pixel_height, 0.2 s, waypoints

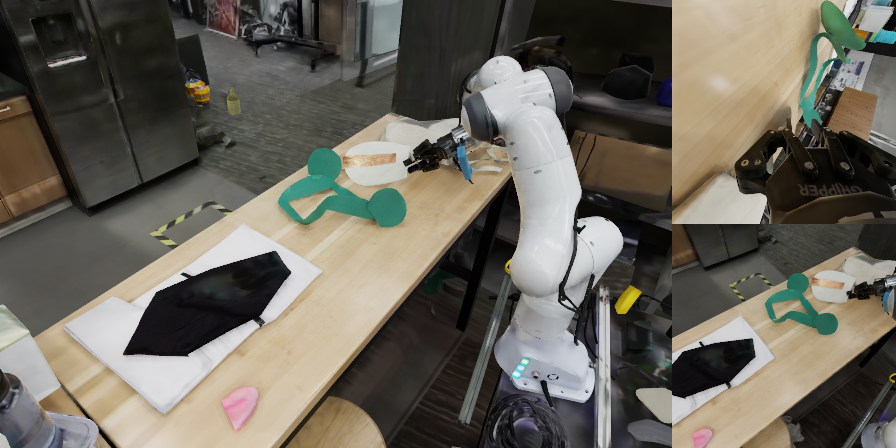R 243 761 1240, -87 47 -11, -42 -84 -34, 40. Camera 838, 0 63 78, 100 -1 0

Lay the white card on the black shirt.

R405169066502500501499
